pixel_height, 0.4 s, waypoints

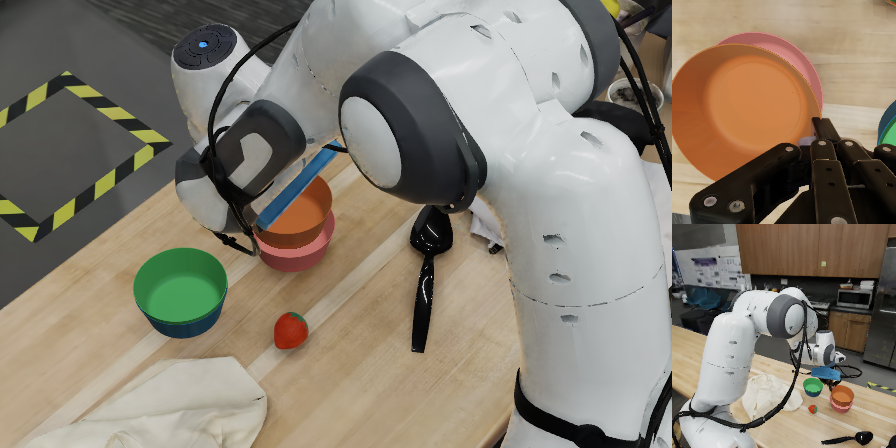R -102 1059 914, 10 98 14, -63 18 -76, 2. Camera 1157, 0 76 65, 100 0 0

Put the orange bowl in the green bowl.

R148270127499500499498
